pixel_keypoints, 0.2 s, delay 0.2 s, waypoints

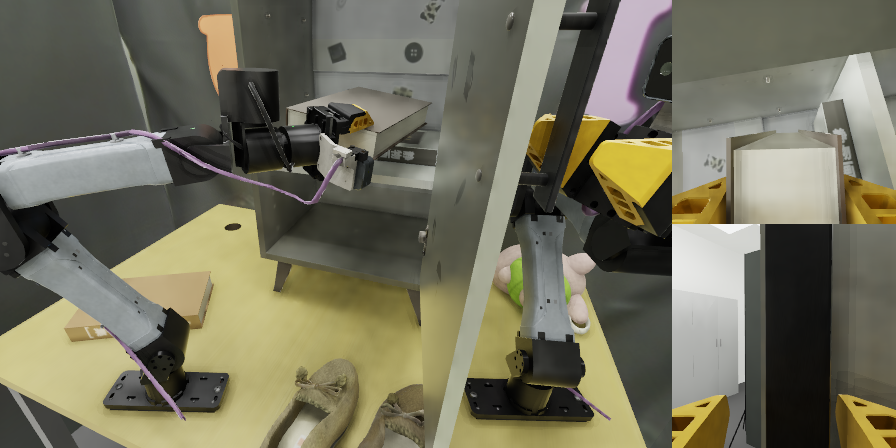R 161 -54 238, -90 -27 -35, -20 -46 86, 49. L 43 -131 542, 87 -20 45, -10 83 56, 43. Camera 561, 0 -89 -46

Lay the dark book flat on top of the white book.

R835459498785406488698362506 L478364538542347510542328554
